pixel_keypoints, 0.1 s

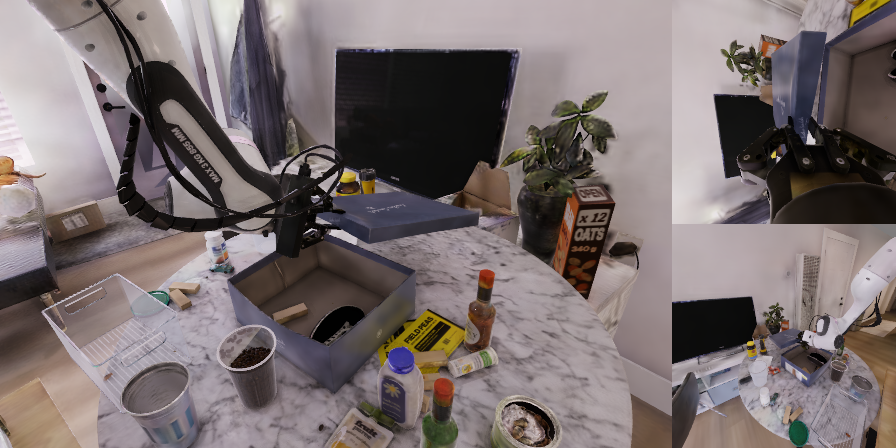R 2 -11 794, 78 7 62, -22 96 16, 31. Camera 578, -7 -88 -47

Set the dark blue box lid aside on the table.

R459496496505496506503509500
